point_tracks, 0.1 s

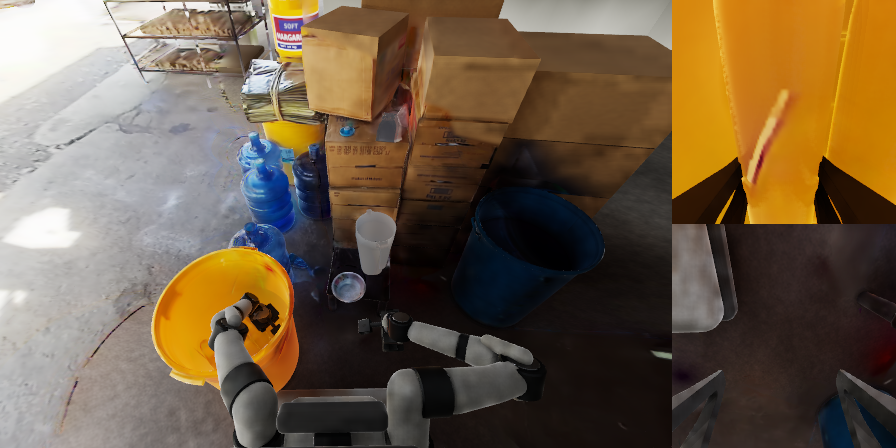R 185 391 1042, 3 65 76, 0 -76 65, 89. L -286 430 1270, 1 67 75, -71 53 -46, 41. Camera 1414, -1 -67 -74
0: (393.1, 322.5, 0.951)
1: (391.0, 352.7, 1.006)
2: (387.5, 321.2, 1.077)
10: (263.2, 312.8, 1.181)
11: (262.5, 330.4, 1.256)
12: (274.4, 320.5, 1.284)

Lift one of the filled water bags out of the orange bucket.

10: (262.7, 312.0, 1.179)
11: (266.4, 326.1, 1.265)
12: (270.2, 322.8, 1.274)
